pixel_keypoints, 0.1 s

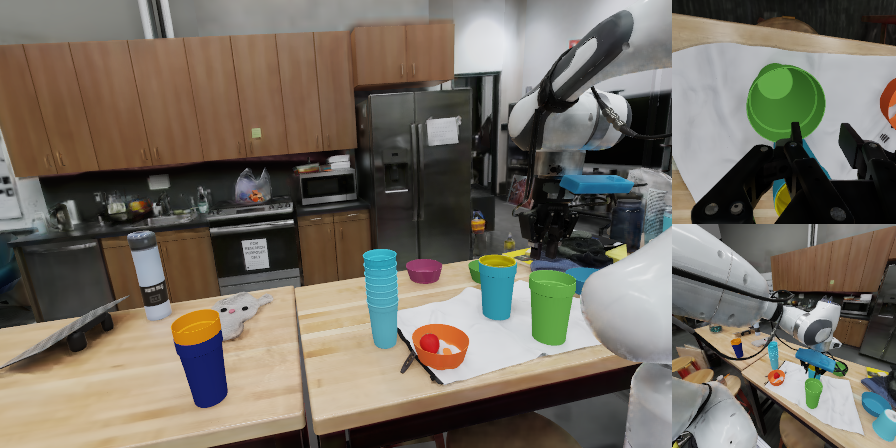R 448 64 742, -2 98 20, -96 4 -27, 39. Camera 491, -9 -97 -24

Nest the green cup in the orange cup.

R727467511729546510710549514
